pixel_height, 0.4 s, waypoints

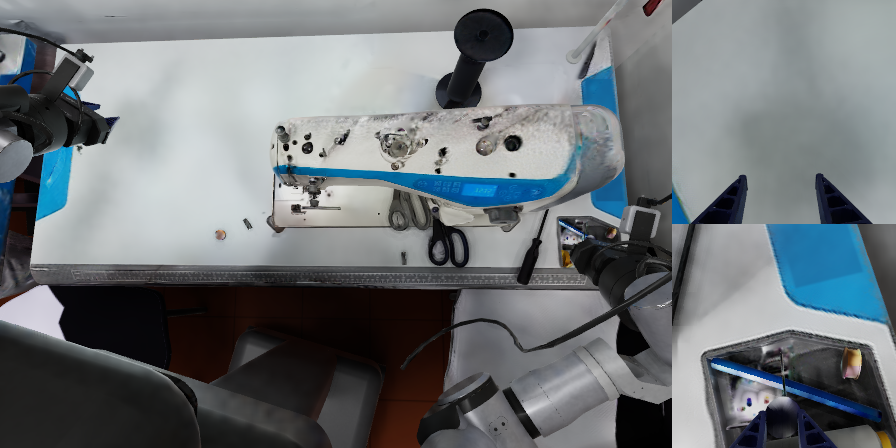R 406 808 92, 13 84 53, 97 0 -23, 19. L -494 735 339, 10 84 53, 83 22 -52, 40. Camera 843, -8 98 16, 100 8 0

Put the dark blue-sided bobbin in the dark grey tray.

R586243016500500500481 L106112109500500500500
